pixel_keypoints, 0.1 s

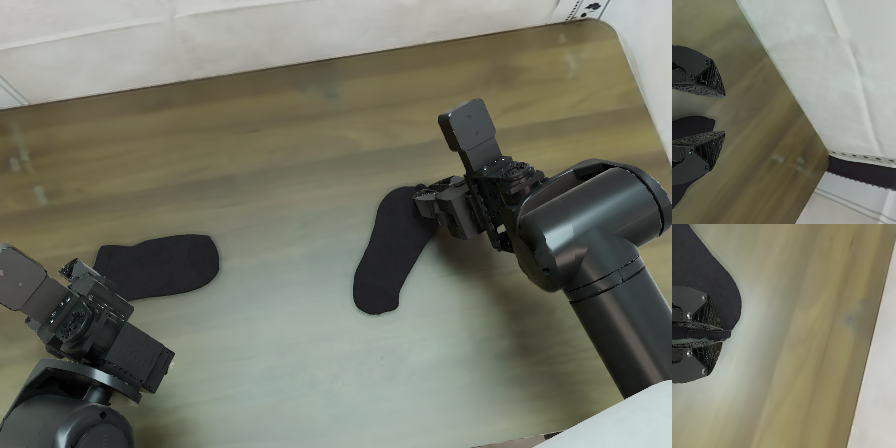R 128 -43 960, -30 -13 95, 86 -47 20, 10. L -342 79 830, -58 -17 80, 56 -79 24, 33. Camera 880, 0 -40 -92

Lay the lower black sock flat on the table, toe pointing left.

R632469502586462503597451501 L241645486229573487196633485
